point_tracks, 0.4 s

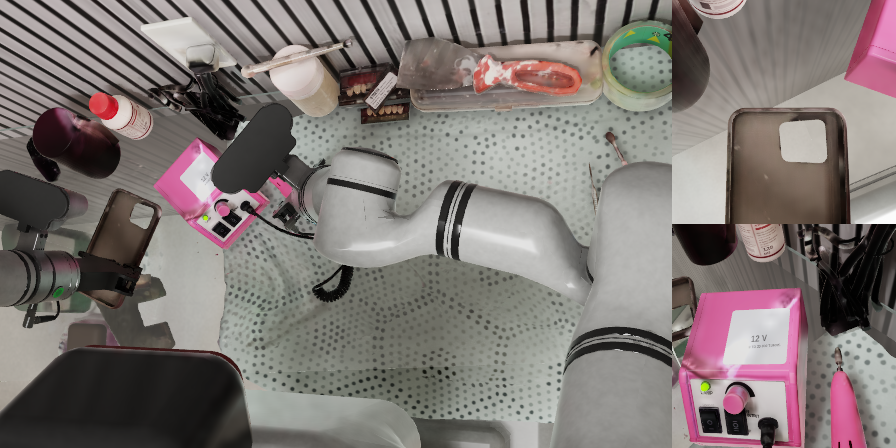R -47 -38 891, -20 -6 98, 65 -75 9, 40. L -267 63 941, 30 4 95, 88 37 -29, 3. Camera 855, -26 -14 -96
0: (314.9, 194.8, 0.774)
1: (282.0, 211.6, 0.889)
2: (314.0, 174.9, 0.894)
10: (71.9, 274.7, 0.826)
11: (138.5, 275.6, 0.937)
12: (124.6, 268.9, 0.944)

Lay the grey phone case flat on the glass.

0: (314.9, 195.0, 0.774)
1: (288.4, 204.4, 0.890)
2: (307.7, 182.3, 0.893)
10: (67.9, 274.5, 0.819)
11: (148.6, 281.6, 0.924)
12: (108.8, 262.5, 0.942)
